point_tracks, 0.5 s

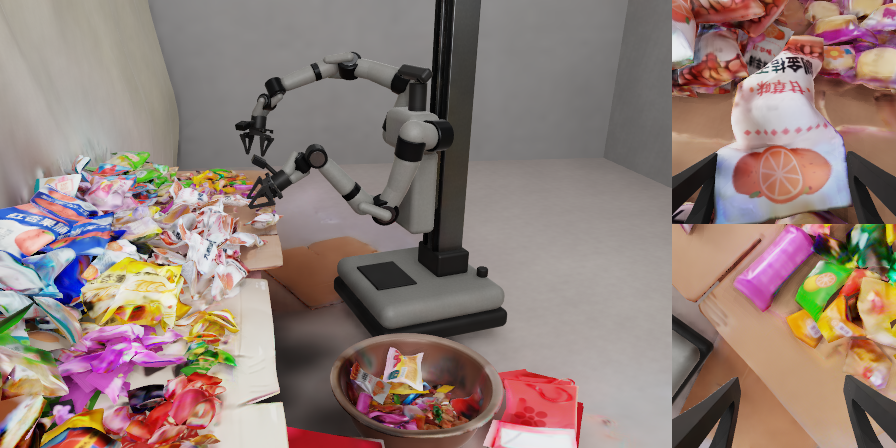R -301 -267 2201, -12 98 12, -86 -17 47, 67. L -258 -70 1804, -82 56 3, -20 -35 92, 79. Camera 613, 0 -94 -34
0: (258.7, 120.0, 2.186)
1: (264.7, 153.7, 2.180)
2: (245.9, 151.1, 2.221)
10: (283.7, 178.7, 1.800)
11: (250.3, 196.0, 1.849)
12: (252.6, 206.2, 1.759)

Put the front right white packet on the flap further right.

0: (258.7, 119.9, 2.186)
1: (264.7, 153.7, 2.180)
2: (245.9, 151.1, 2.221)
10: (309.0, 174.9, 1.893)
11: (276.8, 187.8, 1.950)
12: (275.7, 196.4, 1.863)
